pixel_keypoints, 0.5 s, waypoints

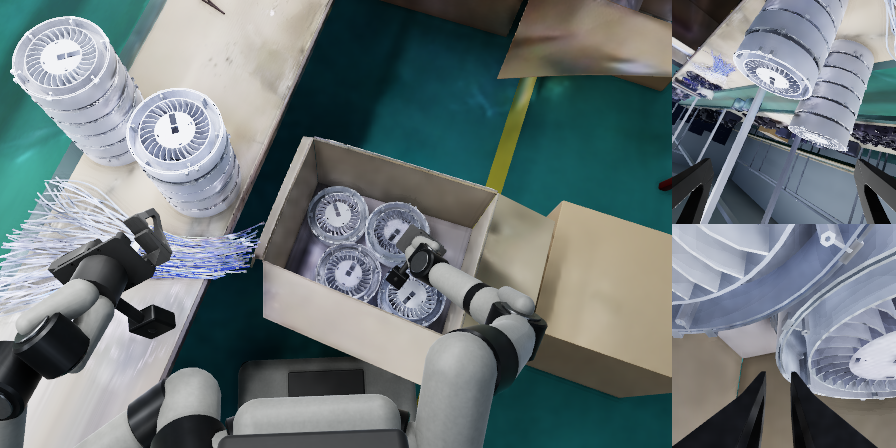R 218 54 1406, 28 -2 96, -76 -61 21, 16. L -274 10 749, -2 -54 84, -86 43 26, 89. Camera 1075, 0 -32 -95

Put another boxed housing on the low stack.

R580541515594544513580529514 L260600500261537499323486501
